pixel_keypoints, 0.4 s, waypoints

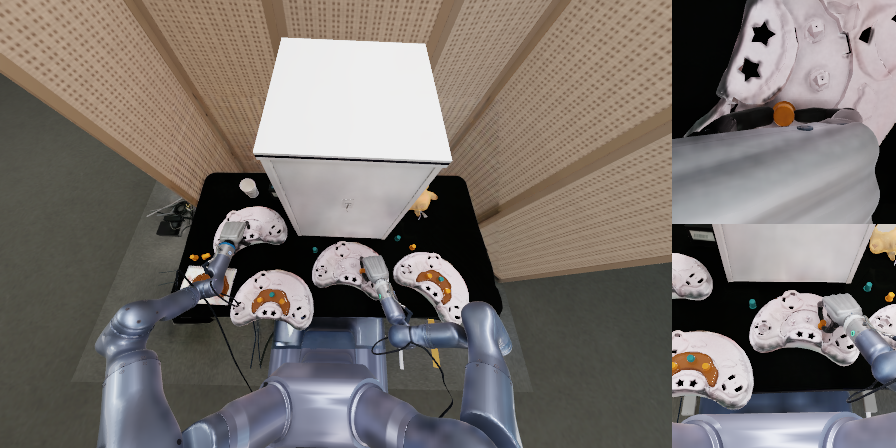R 114 197 843, -35 40 85, -15 -92 37, 17, tips 6 102 105, -7 121 136, -14 88 86, -30 82 72, -47 87 67. L -394 57 895, 19 34 92, -19 -91 37, 62, tips -14 97 127, -7 146 141, 8 84 88, 24 83 75, 41 91 65. Camera 901, 2 -37 -93

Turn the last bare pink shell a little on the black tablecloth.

R541560500527573504526566496t500500500i500500500 L395507472413510469414522491i500500500
